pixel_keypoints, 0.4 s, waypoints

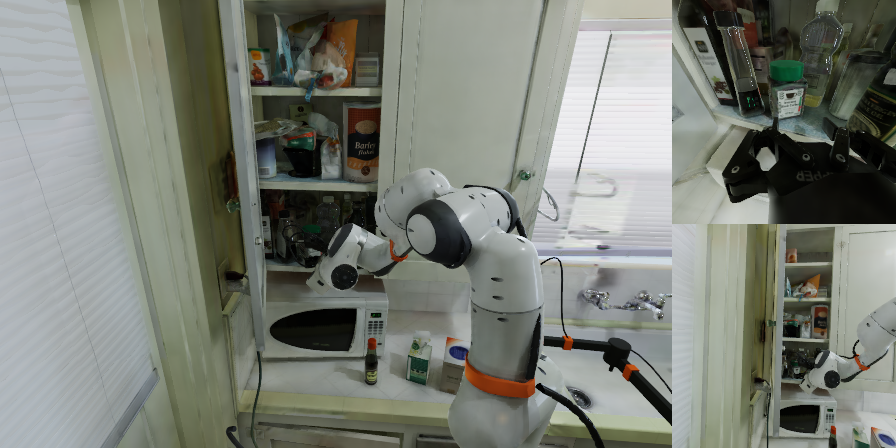R -48 114 1261, -21 -5 98, 98 -8 20, 77. Camera 978, 0 -93 -37

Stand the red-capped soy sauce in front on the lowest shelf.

R514640449497619461522616449
